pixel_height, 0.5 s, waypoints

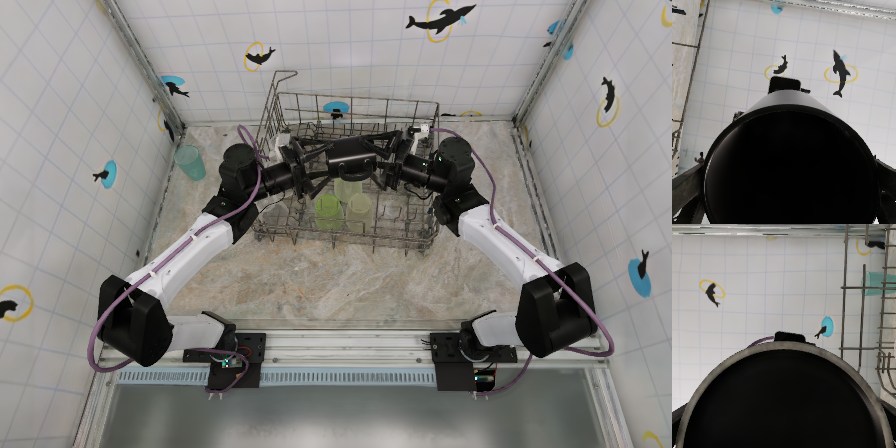R 36 609 509, -91 -2 42, -1 100 3, 80. L -39 610 493, 91 3 42, -3 -99 15, 79. Camera 954, -3 87 49, 100 4 0

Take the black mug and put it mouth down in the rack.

R364153344499500500459 L328161343500500500517
